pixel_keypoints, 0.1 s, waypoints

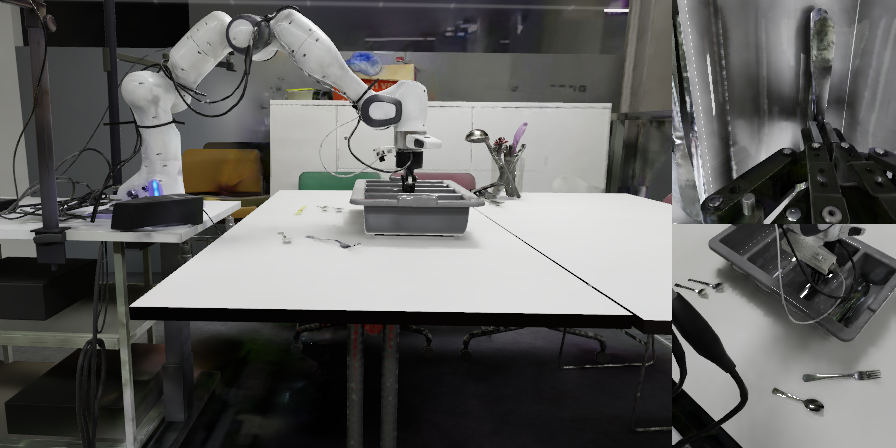R 200 -41 1396, -1 98 19, 7 -19 98, 6. Camera 266, 0 -98 -18

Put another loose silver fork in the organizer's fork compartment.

R574415499572480502572478497
